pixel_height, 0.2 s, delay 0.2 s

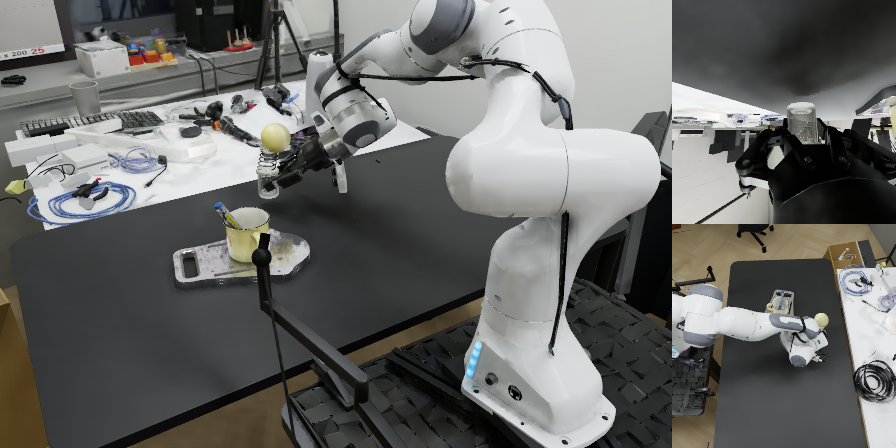R -164 619 1277, -84 53 -3, 3 -1 -100, 53. Camera 683, 0 50 87, 100 0 0

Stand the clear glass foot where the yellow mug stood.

R269182063501500501460
